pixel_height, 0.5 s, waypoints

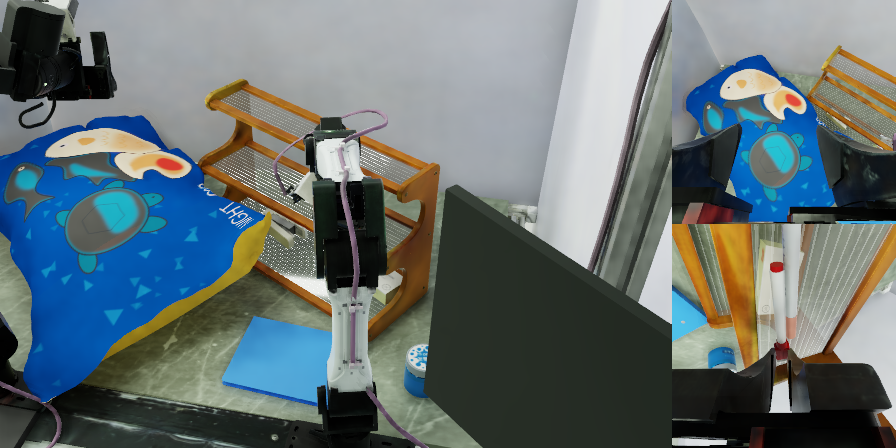R 63 861 1068, 22 92 32, 50 -38 78, 12. L -410 574 1117, 10 30 95, 99 -5 -9, 88. Camera 1030, 0 61 79, 100 0 0

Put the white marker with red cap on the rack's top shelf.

R360204279535506471488 L084082457500500500501
